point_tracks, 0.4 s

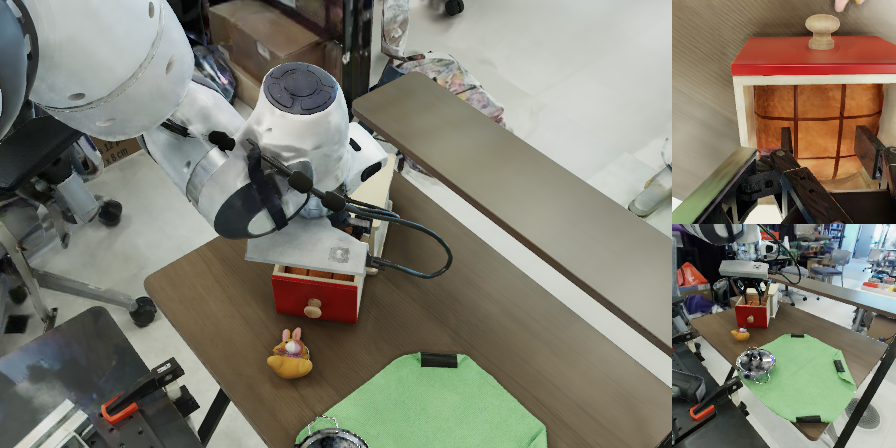R -20 36 949, 4 48 88, -99 -12 11, 50. Camera 817, 0 -67 -74
0: (315.5, 206.4, 0.844)
1: (346.8, 253.8, 0.945)
2: (296.2, 247.6, 0.953)

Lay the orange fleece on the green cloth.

0: (317.1, 209.1, 0.858)
1: (347.9, 255.7, 0.960)
2: (298.3, 249.0, 0.968)
